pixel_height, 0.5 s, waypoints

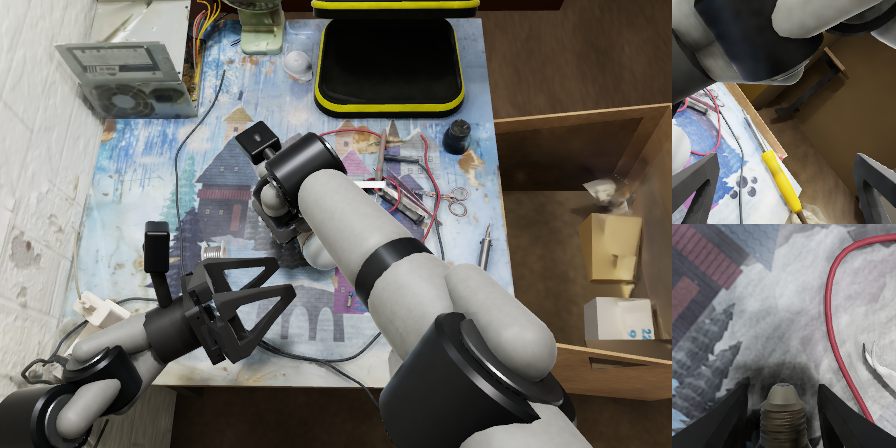R -71 692 324, -19 95 25, 79 -1 61, 41. L -73 556 182, 89 -1 46, 31 -72 -62, 79. Camera 711, -1 91 41, 100 2 0

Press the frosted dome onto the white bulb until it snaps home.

R294211021499499500504 L275280155499501500501
